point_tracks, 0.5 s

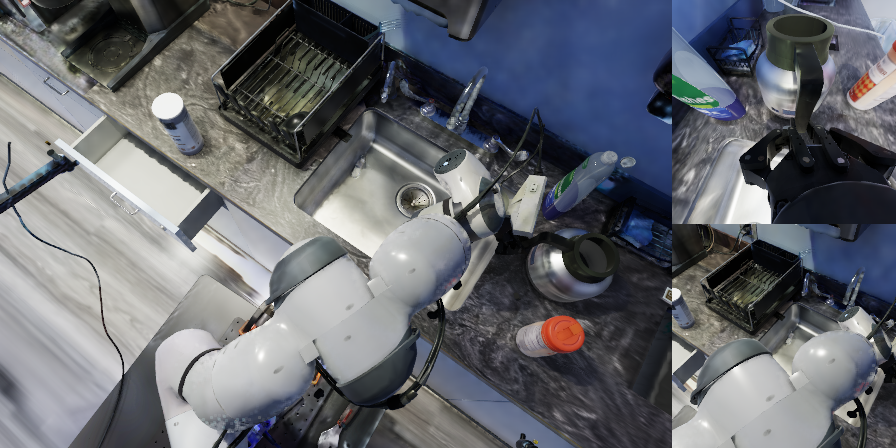R 446 51 1004, 66 51 56, -39 86 -32, 24. Camera 1240, 0 -36 -93
0: (500.6, 219.9, 0.937)
1: (525.1, 237.5, 1.011)
2: (520.5, 253.6, 0.997)

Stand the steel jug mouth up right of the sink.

0: (497.3, 223.9, 0.939)
1: (519.8, 246.1, 1.010)
2: (517.7, 253.5, 1.003)
